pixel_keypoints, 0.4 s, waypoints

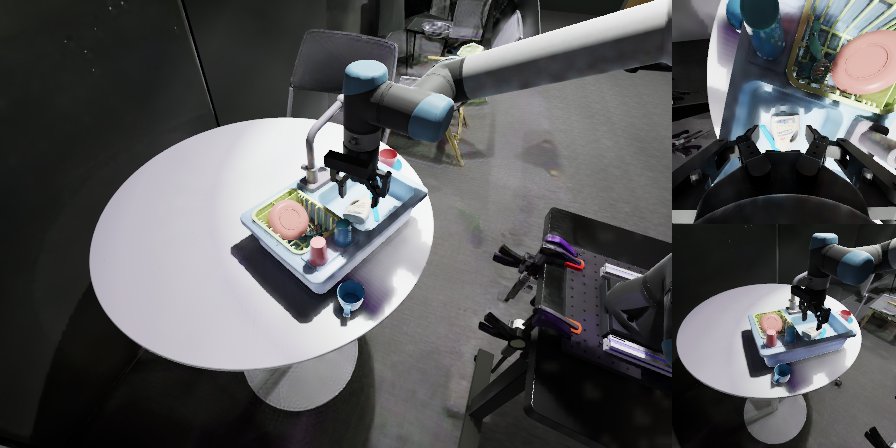R 53 -62 784, 1 67 74, -89 -32 31, 70. Camera 658, 0 -67 -74

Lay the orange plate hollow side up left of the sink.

R520379461531452471504439462
